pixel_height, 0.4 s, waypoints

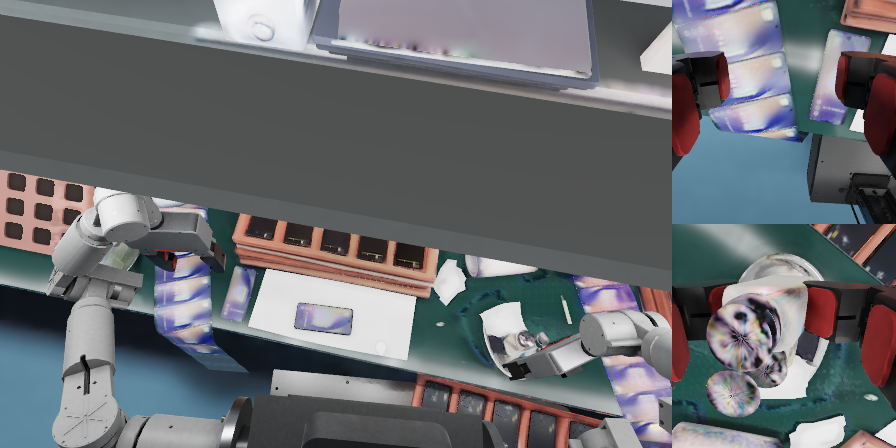R 511 1107 109, -1 100 -1, -93 -1 -36, 23. L -353 1031 346, -1 100 2, 100 1 -7, 106. Camera 1171, 1 91 41, 100 -2 0

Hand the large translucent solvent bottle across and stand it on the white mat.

R529362076500500500491 L195264140500500500500
